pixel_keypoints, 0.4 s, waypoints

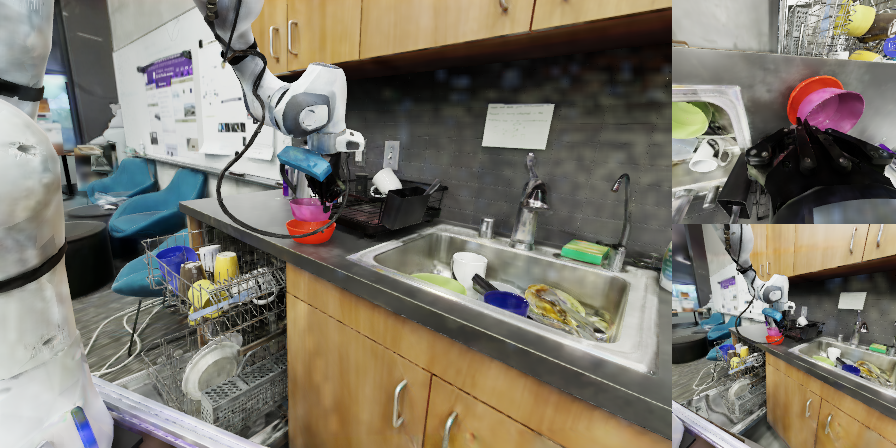R -27 -44 856, -2 81 58, -74 -40 54, 6. Camera 296, 3 -96 -27

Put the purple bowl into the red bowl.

R492416511494479516488474510
